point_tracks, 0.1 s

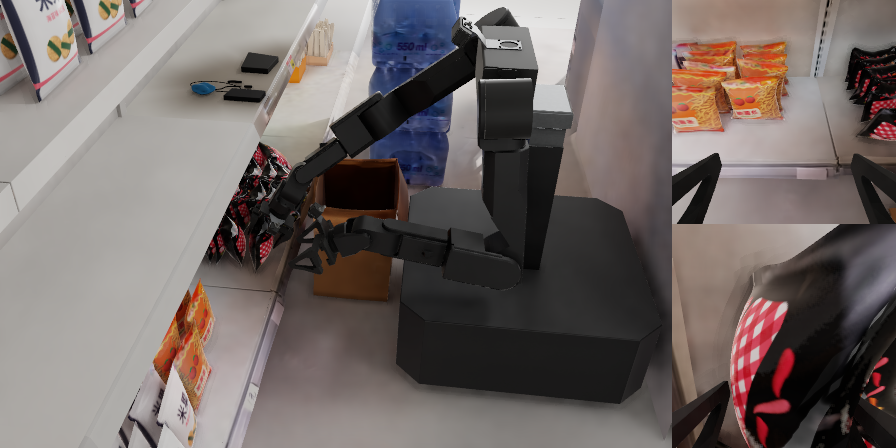R -207 39 2027, -51 75 42, -86 -48 -19, 79. L -90 65 1690, -91 27 33, 14 -55 83, 100. Camera 1371, 0 -83 -56
0: (283.1, 205.6, 1.976)
1: (278.0, 246.0, 2.036)
2: (247.4, 229.4, 2.017)
10: (344.1, 238.2, 1.650)
11: (302.4, 237.2, 1.739)
12: (293.2, 266.6, 1.640)

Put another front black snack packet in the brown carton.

0: (283.1, 209.1, 1.976)
1: (277.9, 249.2, 2.037)
2: (247.0, 232.6, 2.017)
10: (344.1, 237.7, 1.648)
11: (302.3, 236.8, 1.737)
12: (293.1, 266.1, 1.638)
